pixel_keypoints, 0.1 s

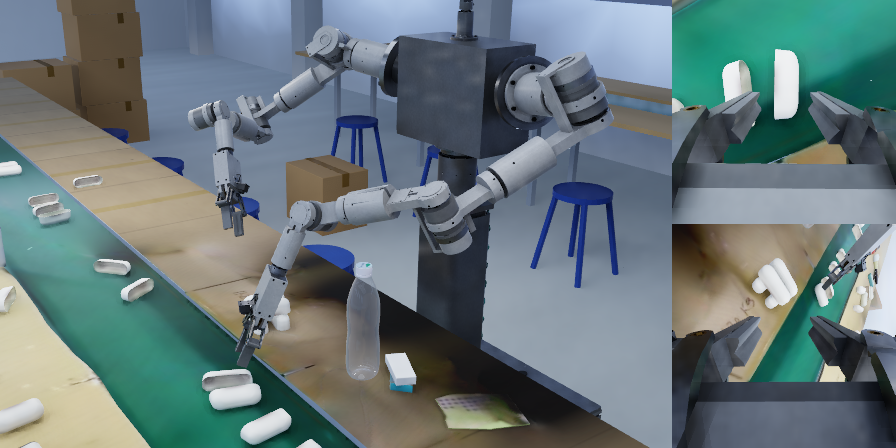R -267 13 2068, 13 94 -32, -29 -27 -92, 55. L -207 290 1752, -40 90 18, -17 -26 95, 55. Camera 926, 0 -94 -34

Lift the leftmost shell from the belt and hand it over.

R394444500405514502391501498 L427625500406685502408708498
